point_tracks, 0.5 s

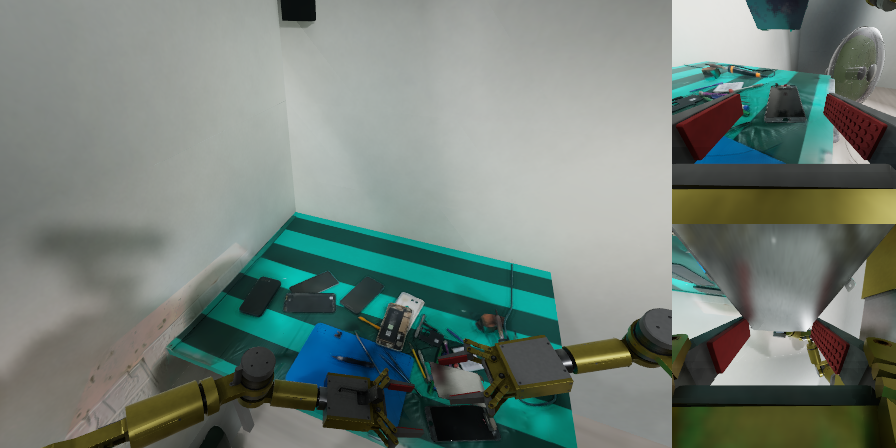R 216 301 620, -96 23 15, 2 59 -81, 68. L 172 395 680, 97 19 14, 0 58 -81, 82. Base. Camera 776, 0 -81 -58
0: (512.0, 369.2, 0.602)
1: (441.0, 358.4, 0.656)
2: (454.5, 402.9, 0.585)
10: (362.7, 403.2, 0.663)
11: (422.1, 436.6, 0.639)
12: (412.1, 385.7, 0.722)
base: (0.000, 0.000, 0.000)

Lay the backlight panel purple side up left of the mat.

0: (486.1, 335.6, 0.614)
1: (421.2, 312.7, 0.636)
2: (431.1, 349.4, 0.571)
10: (340.6, 367.1, 0.654)
11: (403.4, 393.7, 0.614)
12: (395.2, 346.0, 0.698)
